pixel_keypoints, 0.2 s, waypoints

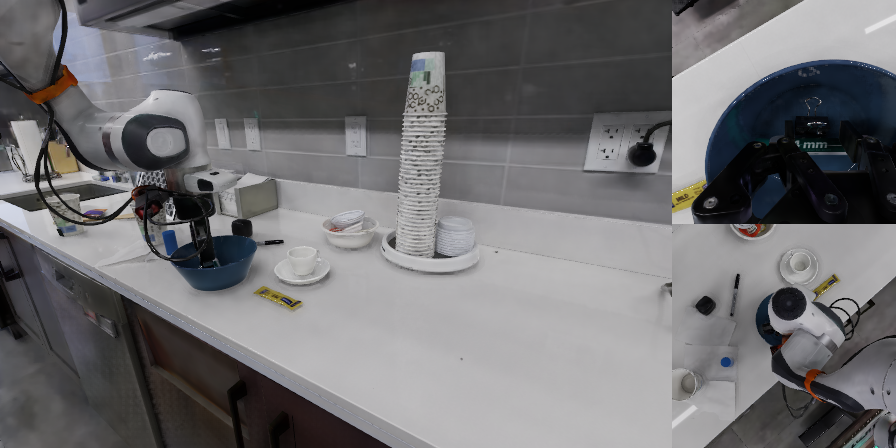R -275 91 708, 4 94 34, -48 -28 83, 47. Camera 347, -3 -94 -33

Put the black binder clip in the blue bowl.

R355434462368528457363512468
